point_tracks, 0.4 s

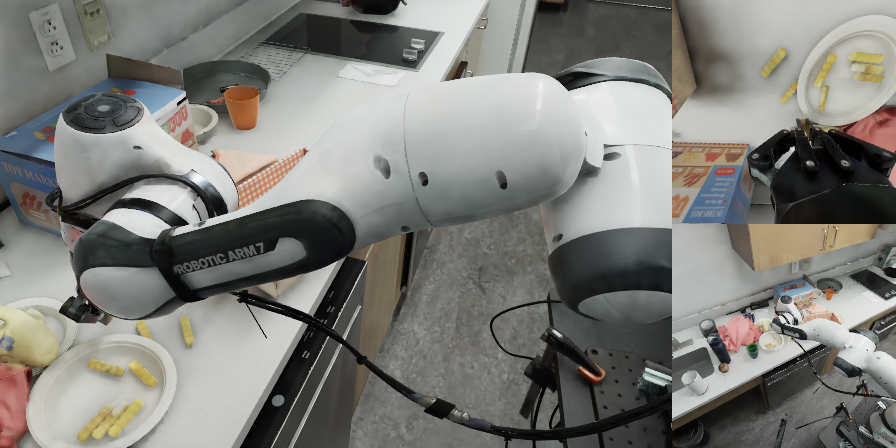R -315 120 721, -30 65 70, -36 60 -71, 11. Camera 819, 0 -76 -65
0: (105.0, 259.2, 0.637)
1: (112.8, 303.9, 0.732)
2: (97.4, 320.5, 0.709)

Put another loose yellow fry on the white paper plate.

0: (90.7, 302.9, 0.597)
1: (100.3, 346.8, 0.690)
2: (89.4, 358.7, 0.676)
